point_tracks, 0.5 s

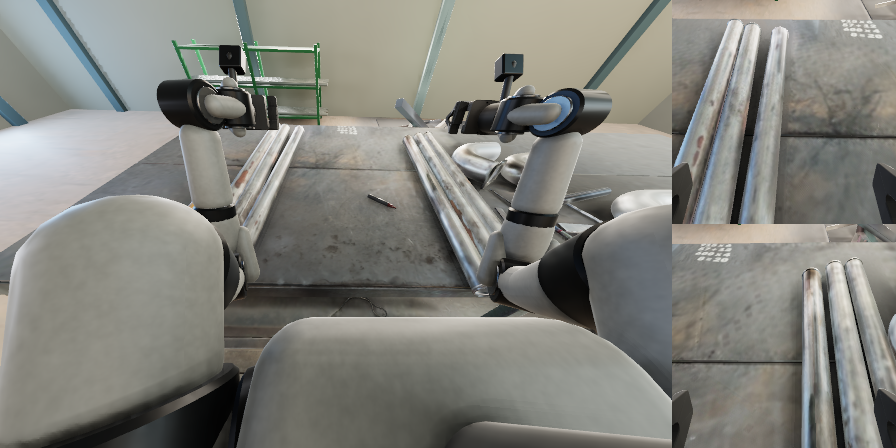R 342 -275 495, -1 -46 89, 100 1 2, 89. L -203 -283 485, -1 -47 88, 100 1 2, 89. Base. Camera 462, 2 -70 -72
0: (501.9, 117.7, 0.389)
1: (445.3, 119.0, 0.494)
2: (486.3, 119.9, 0.496)
10: (235.8, 111.5, 0.379)
11: (278.6, 114.8, 0.486)
12: (235.9, 114.1, 0.485)
base: (0.000, 0.000, 0.000)

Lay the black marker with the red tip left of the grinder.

10: (235.7, 111.5, 0.379)
11: (278.5, 114.8, 0.486)
12: (235.9, 114.1, 0.485)
base: (0.023, 0.000, -0.001)
